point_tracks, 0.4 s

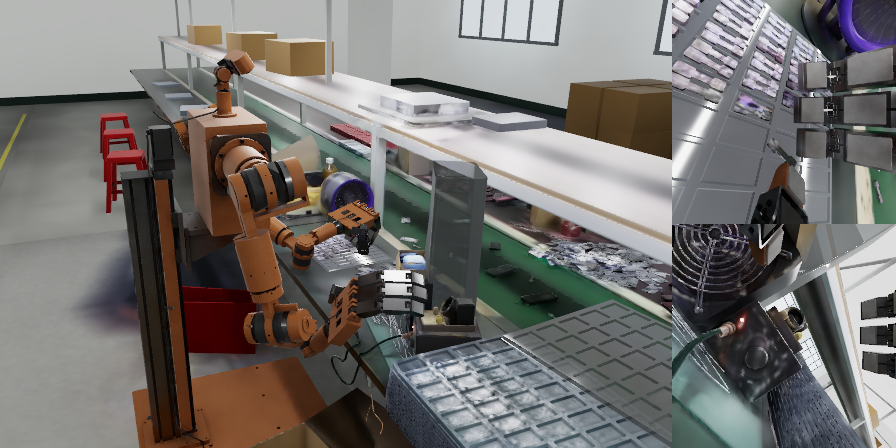R 158 201 1541, 88 19 44, -37 -30 88, 114, tips -129 -30 147, -226 -162 111, -205 -196 107, -177 -221 95. L 103 96 2209, -8 90 42, -5 -42 90, 22, tips -131 66 123, -118 90 119, -94 116 120, -71 141 109. Camera 860, 0 -94 -34
0: (357.3, 295.5, 1.488)
1: (410.2, 313.5, 1.482)
2: (386.1, 291.7, 1.599)
3: (-0.129, -0.030, 0.147)
4: (-0.226, -0.162, 0.111)
5: (-0.205, -0.196, 0.107)
6: (-0.177, -0.221, 0.095)
10: (367.3, 220.4, 2.159)
11: (363.4, 247.3, 2.228)
12: (364.4, 252.6, 2.191)
13: (-0.131, 0.066, 0.123)
14: (-0.118, 0.090, 0.119)
15: (-0.094, 0.116, 0.120)
16: (-0.071, 0.141, 0.109)

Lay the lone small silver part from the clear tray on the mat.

0: (357.3, 295.5, 1.488)
1: (410.2, 313.4, 1.482)
2: (386.0, 291.7, 1.599)
4: (-0.226, -0.162, 0.112)
6: (-0.176, -0.221, 0.095)
10: (367.2, 220.3, 2.169)
11: (363.8, 249.1, 2.226)
12: (364.5, 252.5, 2.197)
13: (-0.132, 0.067, 0.122)
14: (-0.115, 0.087, 0.115)
15: (-0.085, 0.106, 0.114)
16: (-0.062, 0.131, 0.103)
